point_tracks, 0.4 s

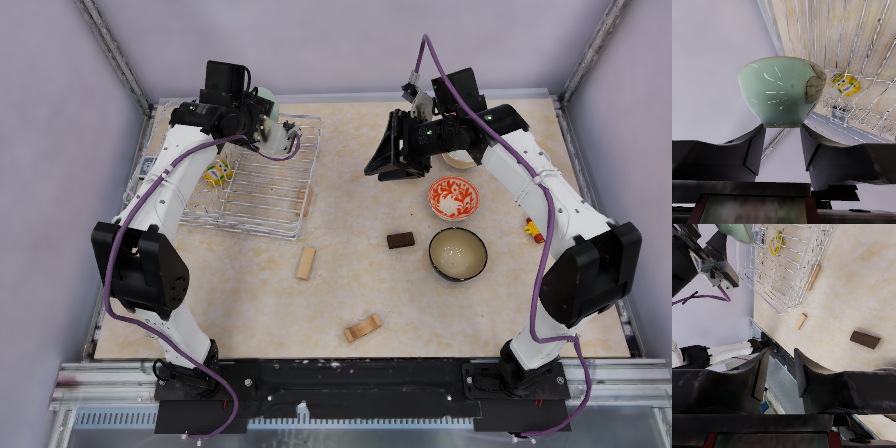R 77 -101 843, -74 8 66, 67 17 73, 39. L -208 -233 935, 9 -26 96, -34 90 28, 52. Camera 957, -3 -48 -88
0: (435.0, 157.8, 0.764)
1: (367.9, 165.3, 0.822)
2: (386.8, 173.5, 0.865)
10: (214.7, 112.4, 0.820)
11: (230.2, 127.8, 0.945)
12: (240.0, 94.0, 0.925)

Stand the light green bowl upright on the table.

0: (434.2, 135.6, 0.768)
1: (363.4, 138.7, 0.806)
2: (378.2, 151.5, 0.855)
10: (234.7, 119.8, 0.802)
11: (255.8, 109.5, 0.913)
12: (258.1, 94.4, 0.896)
